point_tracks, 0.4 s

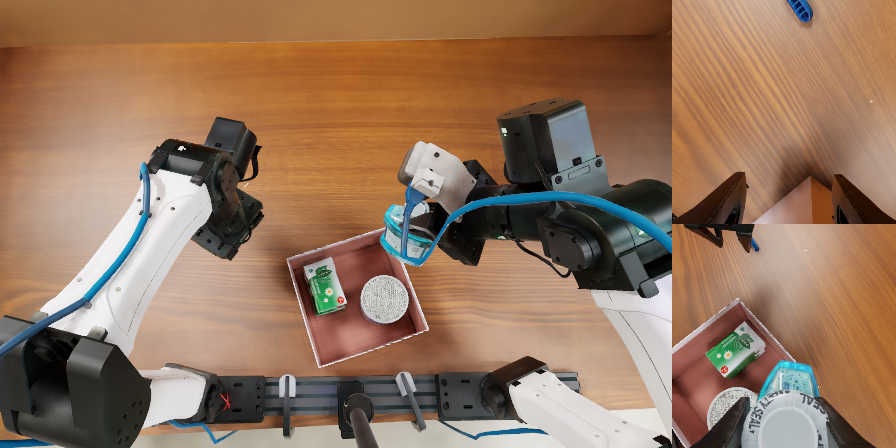R 98 -13 518, -61 -1 79, 39 -87 29, 32. L -166 24 693, -5 35 94, 53 -78 32, 42. Camera 787, 0 -30 -95
0: (502.9, 212.7, 0.423)
1: (407.0, 232.2, 0.511)
2: (421.0, 196.4, 0.526)
10: (222.2, 211.5, 0.581)
11: (248.2, 223.9, 0.703)
12: (225.6, 253.4, 0.683)

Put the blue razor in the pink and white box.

0: (478.3, 248.4, 0.409)
1: (384.1, 281.2, 0.485)
2: (383.3, 249.4, 0.497)
10: (178.9, 203.9, 0.599)
11: (208.3, 212.8, 0.722)
12: (197.1, 246.3, 0.703)
